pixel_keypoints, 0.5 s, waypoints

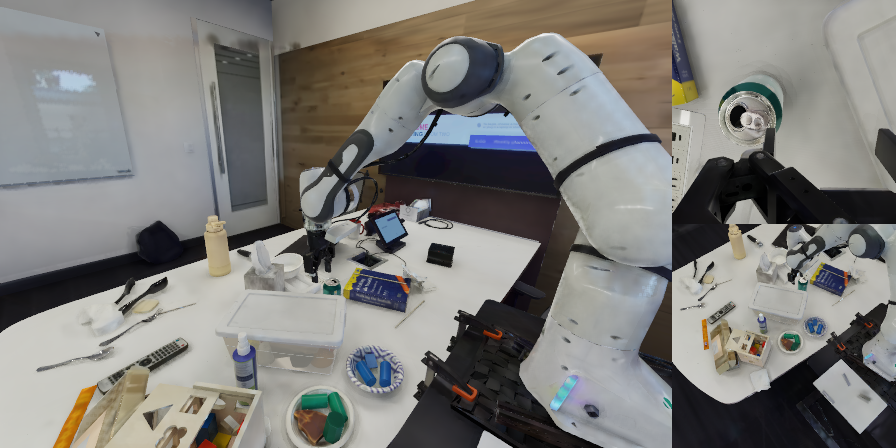R -45 170 882, 7 96 28, -51 28 -81, 74. Camera 621, 3 -95 -32

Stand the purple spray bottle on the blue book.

R469532394481579398463598400
